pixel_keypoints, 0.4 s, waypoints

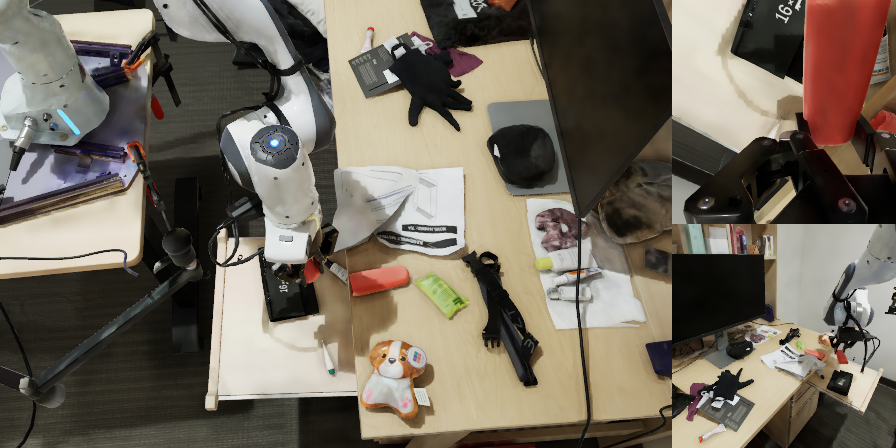R -47 92 1068, 10 58 81, 78 -55 29, 35. Camera 1071, -1 -46 -89

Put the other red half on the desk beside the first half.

R548555475552607485555592478
